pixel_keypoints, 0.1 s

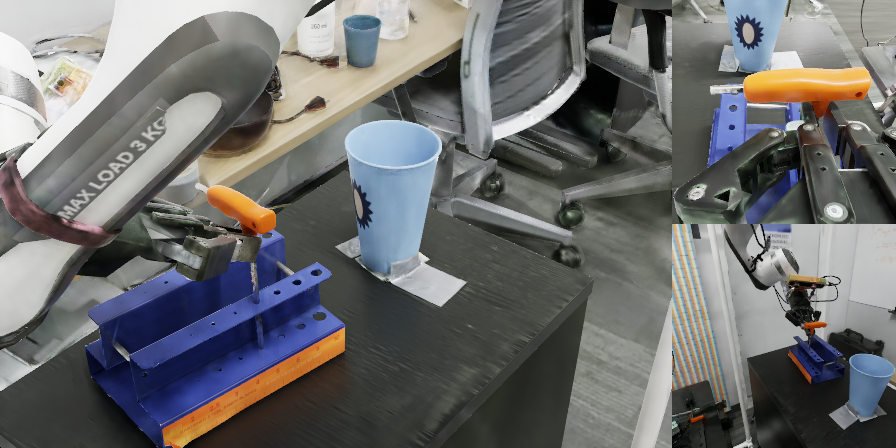R -77 16 805, 72 13 68, 61 35 -71, 13. Camera 614, 0 -82 -57

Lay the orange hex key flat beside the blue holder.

R272495497396517492410531503
